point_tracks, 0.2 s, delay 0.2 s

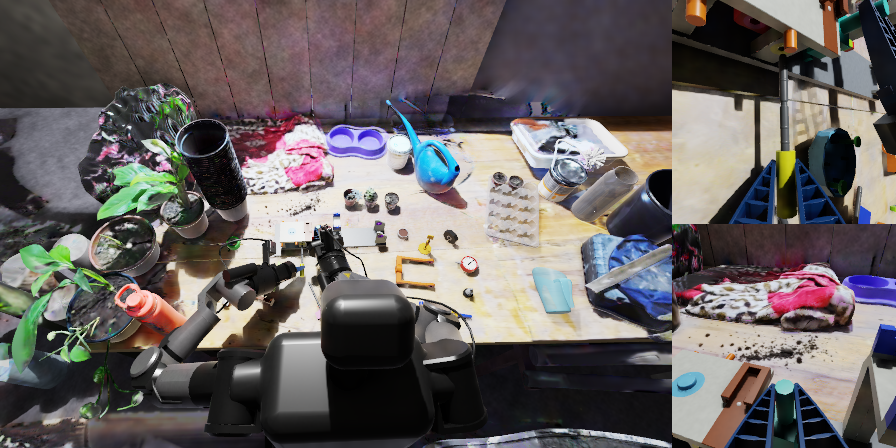R -60 18 1230, -32 -65 69, 94 -30 16, 14. L -121 153 1202, 58 -13 80, 72 -38 -58, 14. Camera 1154, 1 -51 -86
0: (329.4, 253.6, 1.148)
1: (314.1, 230.7, 1.227)
2: (323.3, 227.8, 1.232)
10: (275.2, 277.8, 1.105)
11: (303.8, 267.2, 1.192)
12: (297.3, 270.2, 1.212)

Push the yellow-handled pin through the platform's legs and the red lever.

0: (327.2, 253.7, 1.149)
1: (313.9, 230.2, 1.229)
2: (319.4, 228.5, 1.232)
10: (275.2, 277.7, 1.105)
11: (302.5, 267.8, 1.196)
12: (298.6, 269.6, 1.208)
